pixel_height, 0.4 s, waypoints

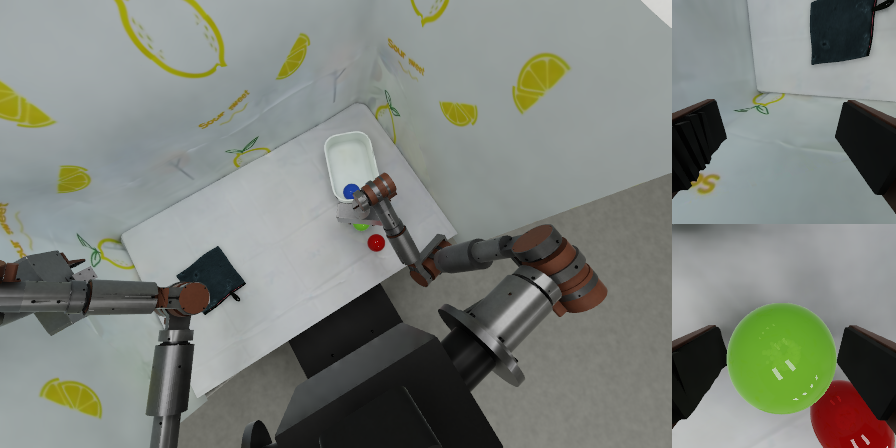R 90 1066 244, 8 100 5, 99 -8 -10, 72. L -548 732 35, -15 95 26, 49 30 -82, 72. Camera 1105, 0 98 21, 100 0 0

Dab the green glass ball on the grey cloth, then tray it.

R361222035501499499500 L087279373500500500500
